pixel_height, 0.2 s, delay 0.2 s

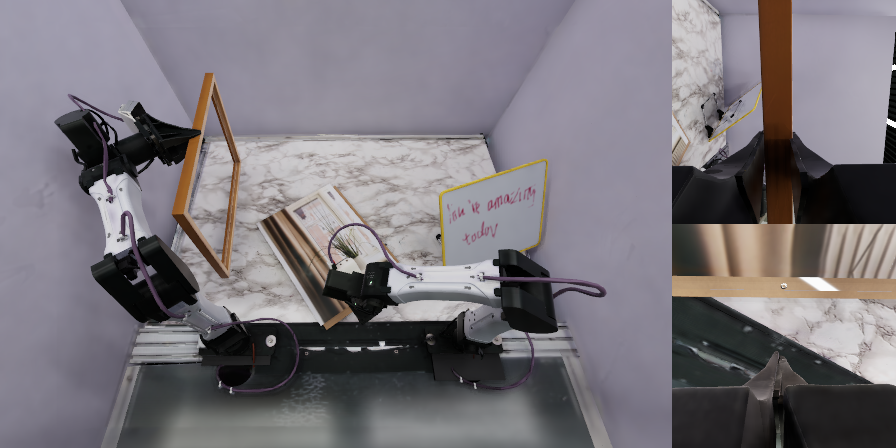R 78 797 176, -9 98 16, 82 -2 57, 0. L -314 466 491, 75 6 66, 6 -100 2, 20. Camera 853, 0 87 49, 100 0 0

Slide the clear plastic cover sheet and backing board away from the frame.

R359314026501501502500 L195135385499499500480
